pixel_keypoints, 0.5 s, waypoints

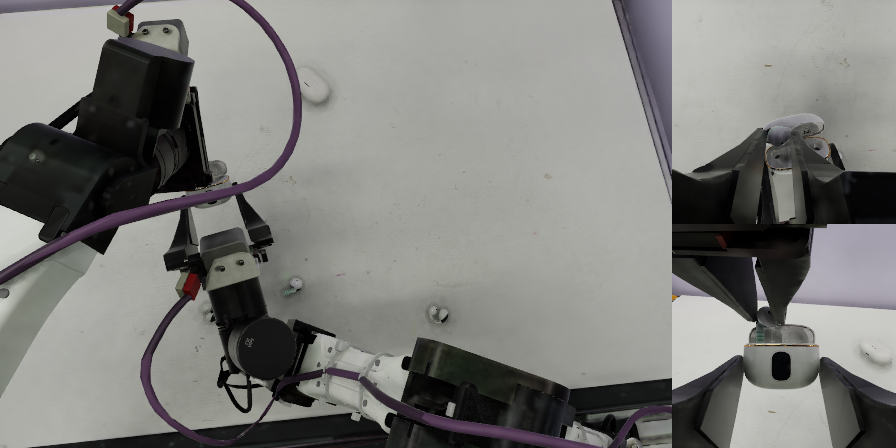R -146 -30 617, -28 -96 5, 95 -28 12, 54. L -168 -74 599, -5 -34 94, 100 -9 2, 18. Camera 771, 0 -27 -96

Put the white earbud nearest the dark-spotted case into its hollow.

R405610503363468509391457500 L324451497367409499338413499
